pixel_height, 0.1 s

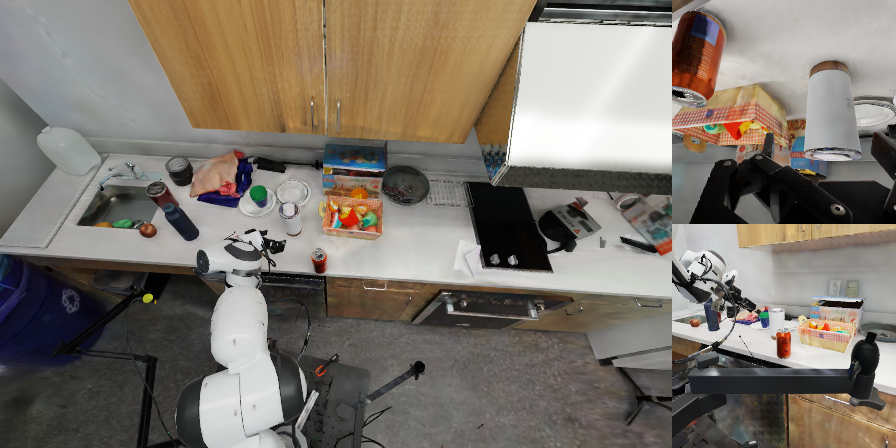R -224 969 541, 43 67 60, -85 7 52, 88. Camera 1340, 1 85 53, 100 -1 0

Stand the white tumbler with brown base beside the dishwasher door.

R277234355508497500499
